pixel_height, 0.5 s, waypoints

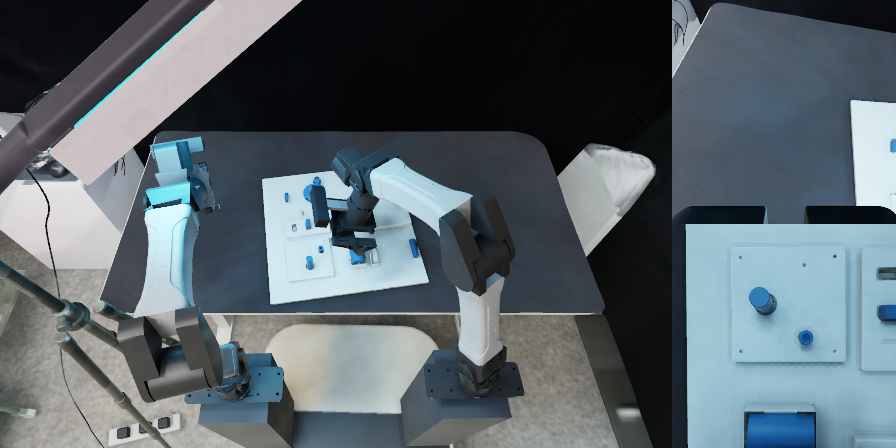R 52 831 504, -32 95 -7, -15 3 99, 74. L -286 721 518, -16 70 69, 97 0 23, 0. Camera 917, 0 84 55, 100 0 0

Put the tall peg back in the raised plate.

R348238115503522508460 L204207197500500500500
